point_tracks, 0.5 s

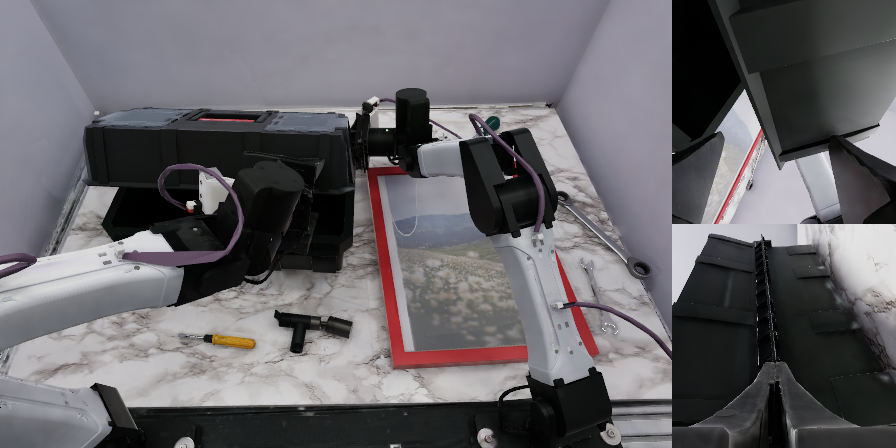R -23 -142 856, -98 -4 17, 11 63 77, 0. L -40 -51 649, 14 -49 86, 12 -85 -51, 84. Camera 707, -1 -60 -80
0: (385.2, 153.3, 0.835)
1: (323.9, 149.0, 0.848)
2: (325.2, 156.6, 0.863)
10: (290.5, 230.2, 0.546)
11: (312.4, 158.0, 0.622)
12: (306.2, 220.0, 0.675)

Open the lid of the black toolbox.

0: (380.2, 159.3, 0.828)
1: (317.8, 159.7, 0.833)
2: (319.2, 167.5, 0.848)
10: (290.8, 237.0, 0.568)
11: (304.8, 162.9, 0.641)
12: (298.9, 221.9, 0.697)
